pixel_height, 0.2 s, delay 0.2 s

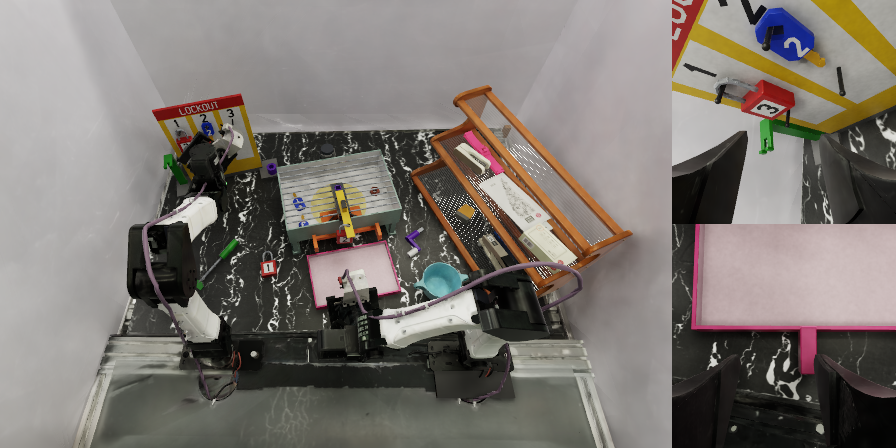R 21 897 296, -15 57 81, 98 -3 20, 62. L -390 760 686, -34 20 92, 65 76 8, 59. Camera 962, -2 86 52, 100 2 0

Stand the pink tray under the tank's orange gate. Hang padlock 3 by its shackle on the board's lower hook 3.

R364310054503500502501 L196158192516500470501
